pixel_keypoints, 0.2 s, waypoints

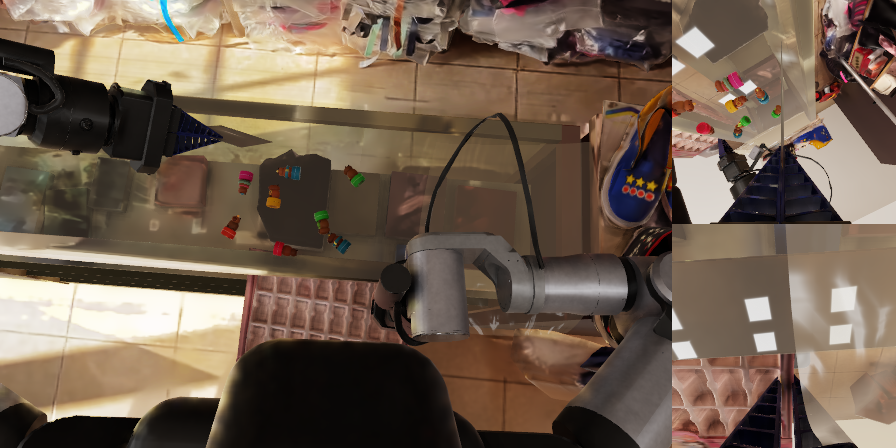R 117 170 909, -1 28 96, 99 13 -3, 11. L -173 -124 778, 74 2 68, 27 -93 -27, 2. Camera 875, 0 -20 -98

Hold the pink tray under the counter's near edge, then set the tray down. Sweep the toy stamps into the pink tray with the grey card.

R571636501555649501567650501 L298349497381360500379378498
